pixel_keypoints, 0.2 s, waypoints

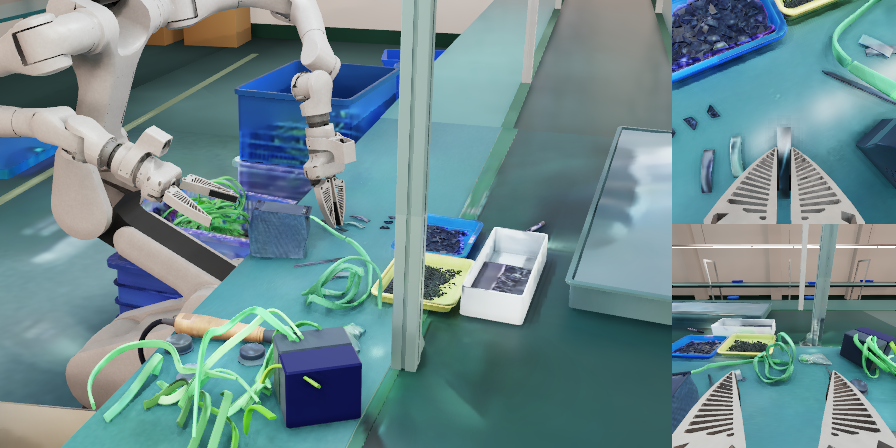R -236 -31 1704, 89 44 -11, -29 37 -88, 119. L -2 -8 2067, 16 96 21, -71 26 -66, 15. Camera 820, 0 -92 -38

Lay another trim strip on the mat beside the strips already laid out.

L505404520510475521517471519
